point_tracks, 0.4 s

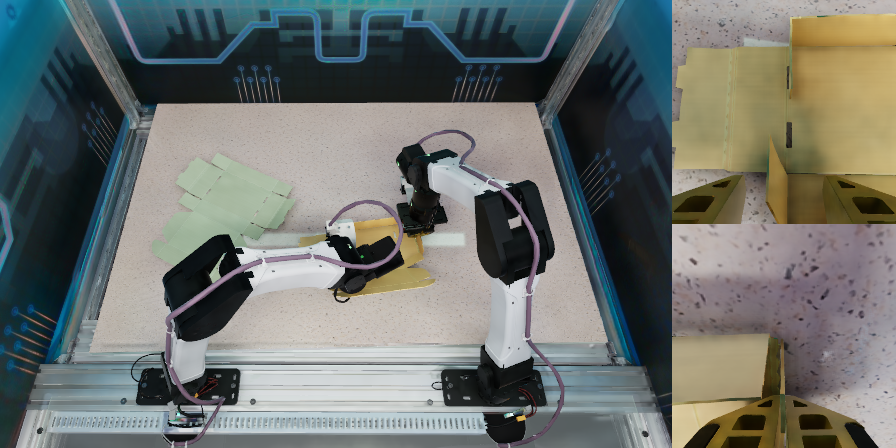R 191 22 1062, 1 54 84, 99 -13 7, 0. L 8 84 982, -10 -7 99, 99 -12 10, 40. Camera 946, 0 -50 -86
0: (424.2, 204.1, 0.961)
1: (412.3, 233.7, 1.062)
2: (420.7, 232.6, 1.063)
10: (346.7, 271.8, 0.863)
11: (353.1, 260.6, 0.985)
12: (326.2, 264.1, 0.979)

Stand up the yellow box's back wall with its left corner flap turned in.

0: (424.2, 204.1, 0.961)
1: (412.4, 233.7, 1.062)
2: (420.6, 232.5, 1.063)
10: (345.9, 273.3, 0.867)
11: (348.7, 262.4, 0.988)
12: (330.0, 264.9, 0.985)
